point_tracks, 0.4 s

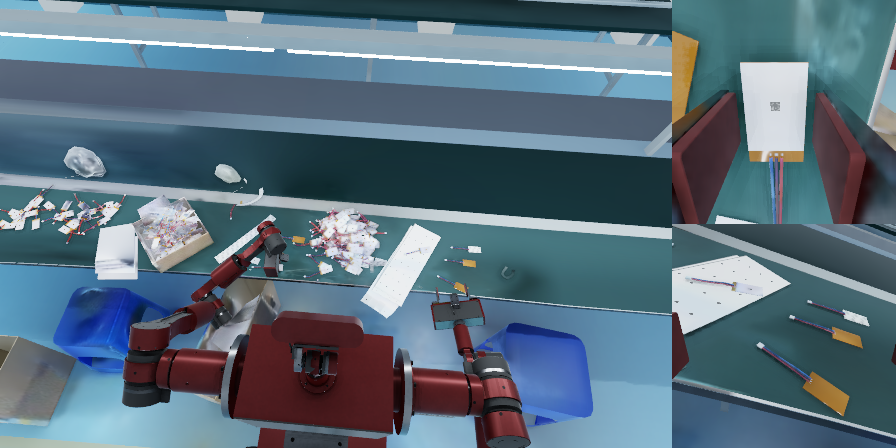R 409 234 1293, 7 -60 79, 96 -17 -22, 92. L -235 166 1447, -1 53 85, -2 85 -53, 32. Camera 1335, 1 -53 -84
0: (457.8, 317.2, 1.198)
1: (435.2, 292.0, 1.305)
2: (467.6, 287.9, 1.281)
10: (272.8, 251.8, 1.345)
11: (276.1, 271.9, 1.433)
12: (277.4, 259.9, 1.461)

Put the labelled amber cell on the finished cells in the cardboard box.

0: (457.7, 317.2, 1.198)
1: (435.2, 292.0, 1.305)
2: (467.6, 287.9, 1.281)
10: (272.3, 251.5, 1.343)
11: (275.5, 272.8, 1.428)
12: (277.1, 258.5, 1.461)
